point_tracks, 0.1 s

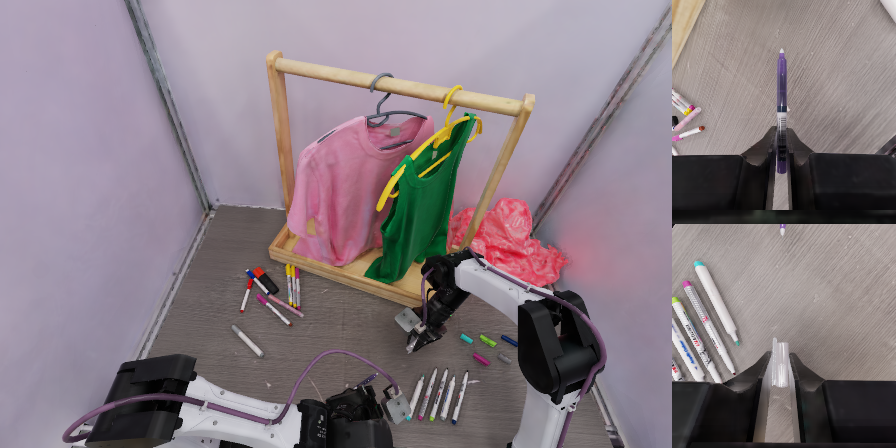R 186 293 814, -56 79 25, -59 -59 56, 14. L 34 371 731, 39 -7 92, 42 90 -11, 9. Camera 864, 1 -69 -73
0: (444.4, 308.8, 0.784)
1: (417.8, 350.5, 0.804)
2: (407.9, 339.5, 0.823)
10: (328.8, 429.2, 0.621)
11: (354.4, 400.8, 0.729)
12: (348.8, 388.2, 0.732)

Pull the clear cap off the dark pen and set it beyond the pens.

0: (445.5, 308.8, 0.784)
1: (416.7, 348.4, 0.807)
2: (410.8, 341.9, 0.818)
10: (326.0, 429.7, 0.625)
11: (350.0, 398.8, 0.735)
12: (346.2, 390.1, 0.737)
